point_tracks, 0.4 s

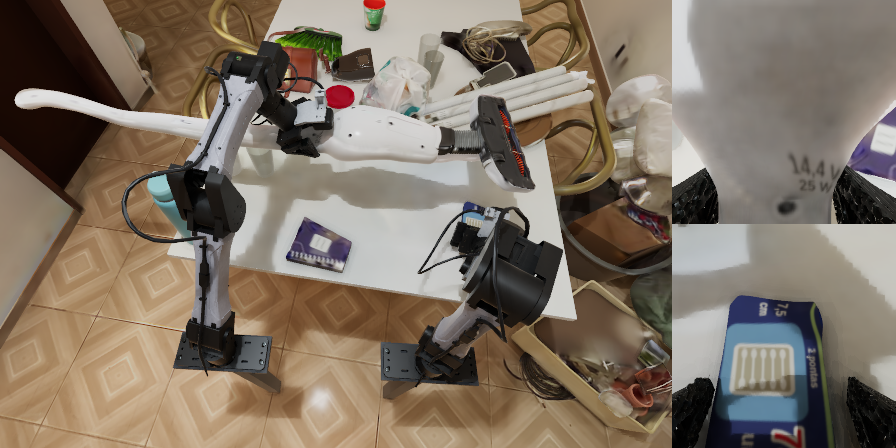R 377 19 932, 25 -39 89, 95 27 -15, 93. L -46 -192 823, 59 35 73, -10 93 -36, 68. Camera 838, -1 -50 -86
0: (484.7, 252.1, 0.826)
1: (457.6, 225.6, 0.941)
2: (501.0, 237.2, 0.924)
10: (279.7, 111.6, 0.736)
11: (313.8, 157.7, 0.807)
12: (318.5, 125.6, 0.839)

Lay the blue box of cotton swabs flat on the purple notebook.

0: (483.1, 252.1, 0.828)
1: (455.8, 225.7, 0.943)
2: (499.5, 237.2, 0.926)
10: (280.2, 110.0, 0.729)
11: (318.0, 148.5, 0.802)
12: (320.8, 131.3, 0.819)
